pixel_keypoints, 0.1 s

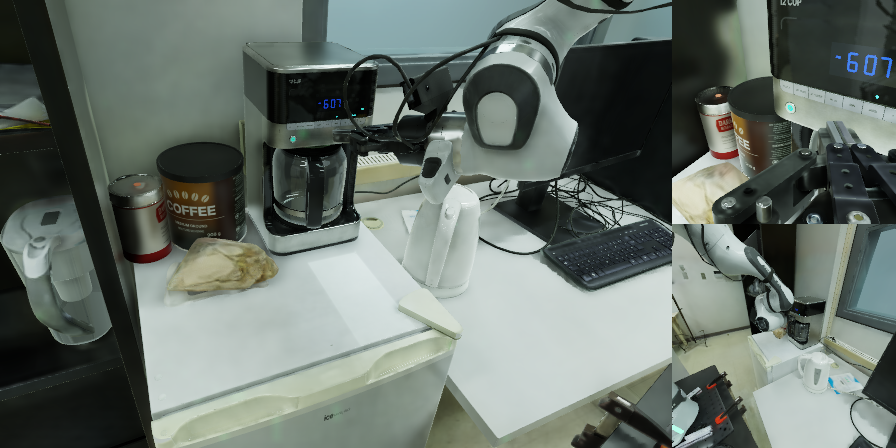R 7 -145 722, -85 -15 51, 52 -40 75, 0. Camera 657, 7 -84 -54

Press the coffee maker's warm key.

R577373507509369514513365508
